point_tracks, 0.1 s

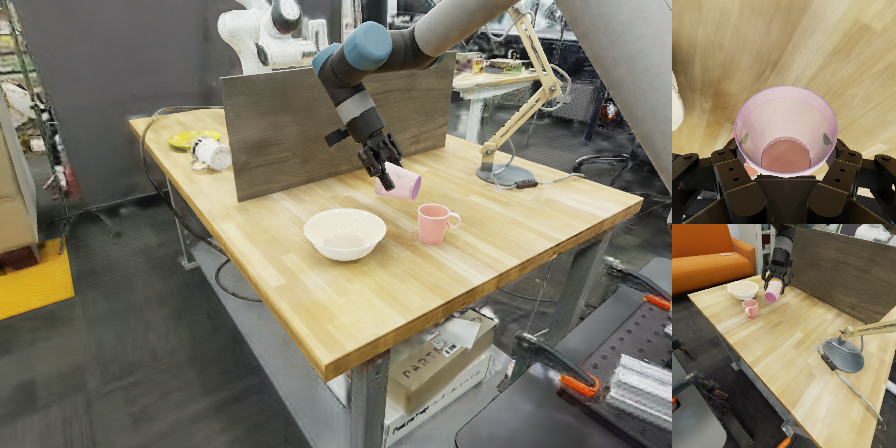R 129 -98 890, 50 85 14, 48 -42 77, 65. Camera 441, -2 -87 -49
0: (368.1, 130.5, 0.872)
1: (387.7, 185.9, 0.857)
2: (402.2, 172.9, 0.923)

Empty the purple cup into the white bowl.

0: (388.8, 128.0, 0.915)
1: (411.8, 177.3, 0.923)
2: (416.7, 170.2, 0.959)
